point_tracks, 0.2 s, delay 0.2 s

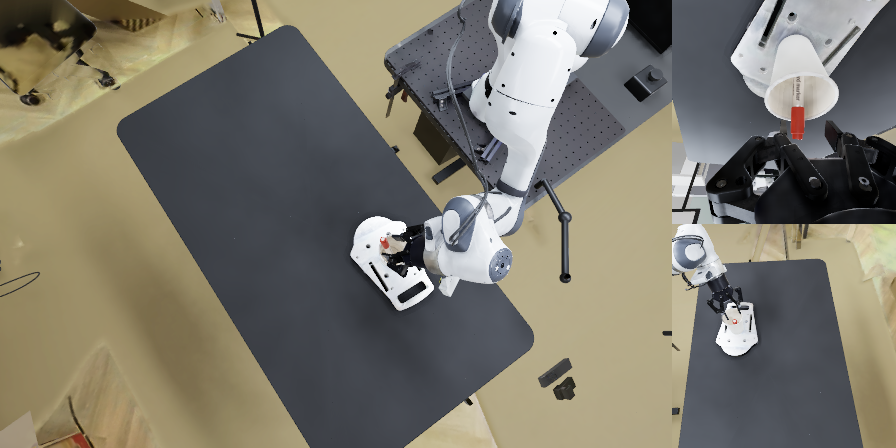R 144 60 1143, -51 -6 86, -50 84 -23, 51. Camera 1284, 0 -25 -97
0: (422.5, 252.4, 1.040)
1: (397.7, 235.4, 1.151)
2: (385.0, 258.5, 1.135)

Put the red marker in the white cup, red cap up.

0: (439.8, 249.8, 0.965)
1: (415.4, 224.7, 1.080)
2: (394.7, 262.4, 1.057)
